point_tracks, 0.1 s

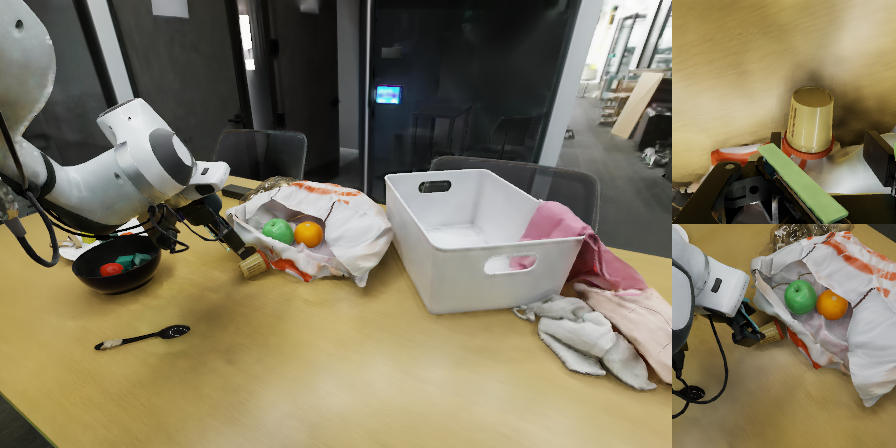R -214 55 726, 35 67 66, -63 -35 69, 63. Camera 455, -3 -89 -46
0: (205.0, 210.9, 0.647)
1: (246.7, 257.0, 0.697)
2: (230.5, 241.6, 0.754)

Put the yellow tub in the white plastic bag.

0: (211.7, 218.4, 0.664)
1: (252.8, 262.0, 0.716)
2: (235.9, 246.4, 0.774)
